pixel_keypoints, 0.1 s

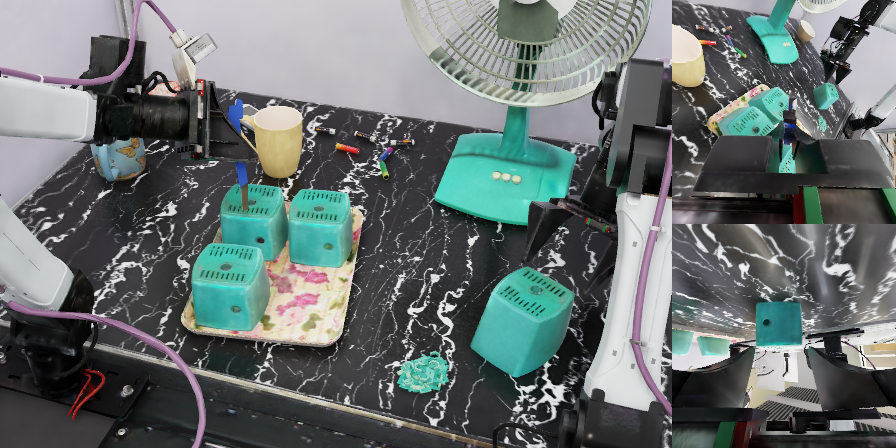R 289 59 955, -33 90 29, 69 43 -58, 86. L -120 -98 1002, 90 2 44, 44 4 -90, 11. Camera 714, 0 -79 -61

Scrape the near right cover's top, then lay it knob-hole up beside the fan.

R757447498683543504755604503 L323383500415391505409393495
